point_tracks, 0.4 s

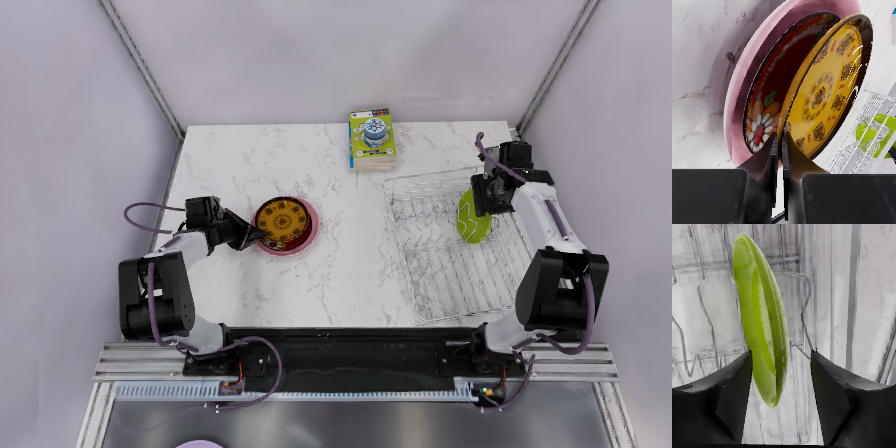R 391 -36 962, 10 3 99, 99 -13 -9, 45. L -206 25 1029, 47 -16 87, 49 -78 -40, 4. Camera 955, -3 -49 -87
0: (504.2, 206.4, 0.843)
1: (475.1, 211.6, 0.965)
2: (500.9, 208.1, 0.959)
10: (229.9, 241.6, 0.924)
11: (262.7, 229.6, 1.024)
12: (259.2, 236.2, 1.034)

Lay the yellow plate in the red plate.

0: (500.8, 206.4, 0.863)
1: (472.3, 211.0, 0.985)
2: (497.0, 207.8, 0.980)
10: (232.8, 244.9, 0.936)
11: (265.8, 231.9, 1.035)
12: (260.2, 241.5, 1.049)
